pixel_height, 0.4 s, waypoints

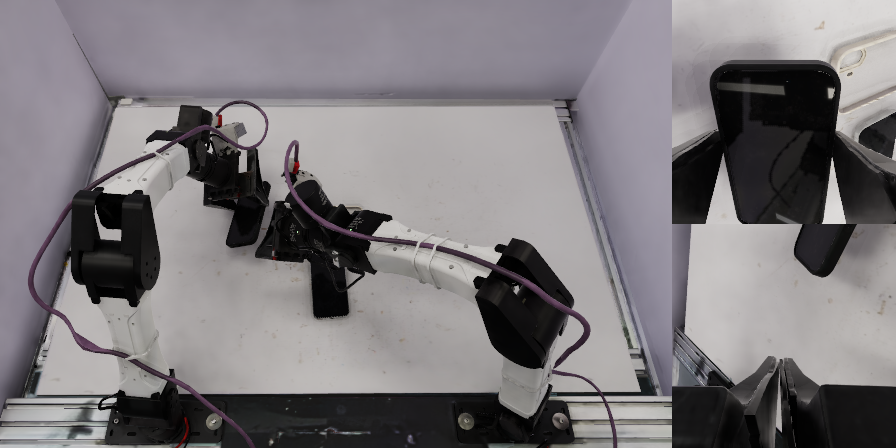R -136 801 422, -70 60 38, 71 66 26, 0. L -187 877 578, 47 84 28, 88 -45 -13, 75. Camera 944, -1 86 51, 100 1 0

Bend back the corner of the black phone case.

R255236149505499504500 L252195093506493473460
